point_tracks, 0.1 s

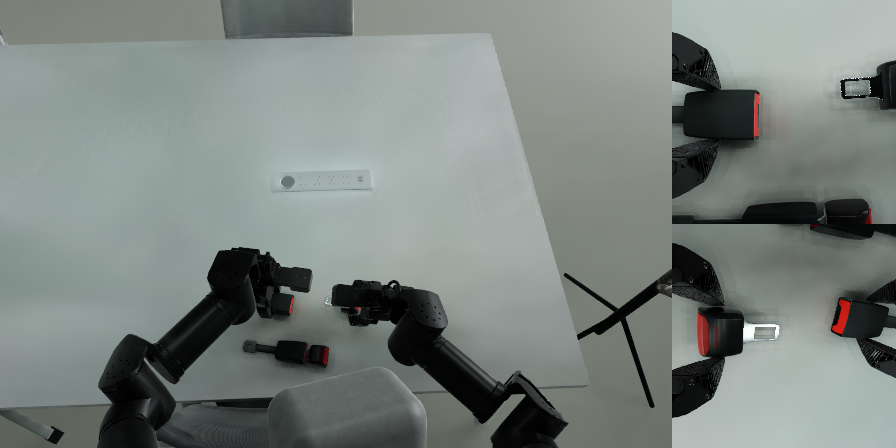R 40 200 1317, -38 15 91, 10 -97 20, 53. L -157 200 1331, 12 47 87, -19 87 -45, 48. Camera 1271, 0 -50 -87
0: (372.8, 302.6, 1.207)
1: (350.6, 318.1, 1.310)
2: (353.2, 288.9, 1.325)
10: (262.8, 284.8, 1.227)
11: (271.1, 315.2, 1.316)
12: (277.5, 289.9, 1.347)

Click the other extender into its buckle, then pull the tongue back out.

0: (367.2, 306.7, 1.206)
1: (346.0, 313.4, 1.312)
2: (347.4, 300.5, 1.319)
10: (263.6, 284.3, 1.226)
11: (274.1, 306.4, 1.325)
12: (276.1, 297.3, 1.337)
